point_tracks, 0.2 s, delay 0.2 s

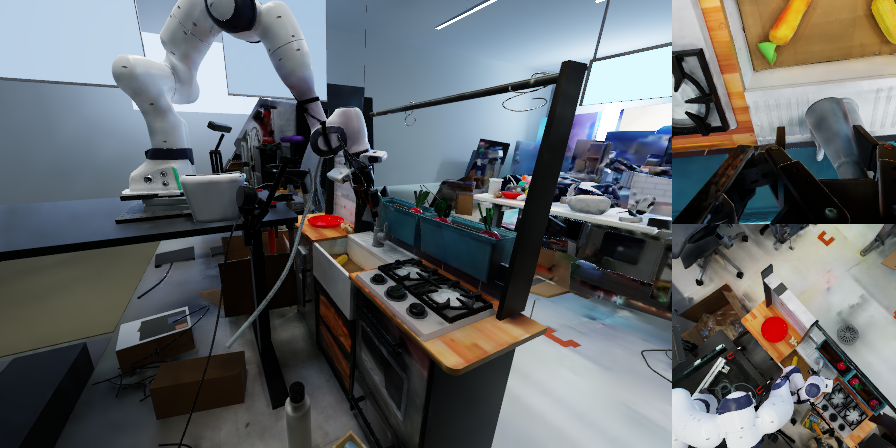R 119 -35 900, 26 90 36, -33 -27 91, 61. Camera 488, 0 -96 -29
0: (363.1, 180.3, 0.857)
1: (376.3, 216.7, 0.864)
2: (365.8, 211.2, 0.936)

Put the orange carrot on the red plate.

0: (348.7, 183.8, 0.844)
1: (360.8, 220.8, 0.852)
2: (353.7, 215.1, 0.920)
